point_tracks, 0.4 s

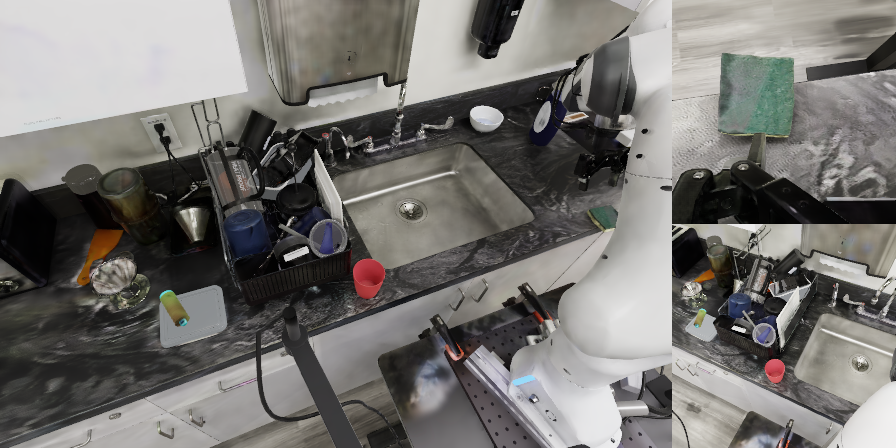R 725 -99 982, 8 89 45, -98 16 -14, 88. Camera 810, 0 -63 -78
0: (608.8, 145.5, 0.928)
1: (614.2, 185.6, 0.989)
2: (580.2, 191.1, 0.974)

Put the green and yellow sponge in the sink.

0: (605.6, 146.3, 0.953)
1: (614.9, 186.5, 1.003)
2: (580.6, 191.8, 0.991)
